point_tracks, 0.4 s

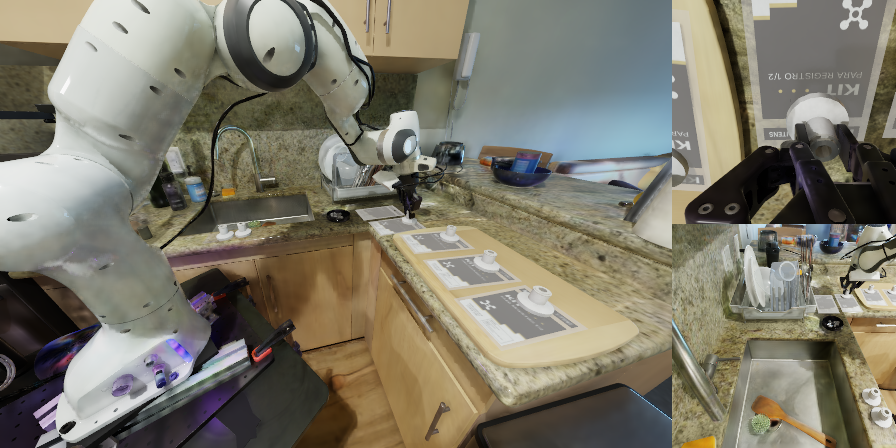R 277 -40 757, 23 84 49, -20 -45 87, 26. Camera 534, -2 -89 -46
0: (407.6, 183.7, 0.698)
1: (412.7, 216.0, 0.737)
2: (406.4, 211.1, 0.777)

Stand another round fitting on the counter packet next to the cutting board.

0: (406.7, 184.6, 0.704)
1: (410.0, 215.2, 0.754)
2: (407.2, 213.1, 0.772)
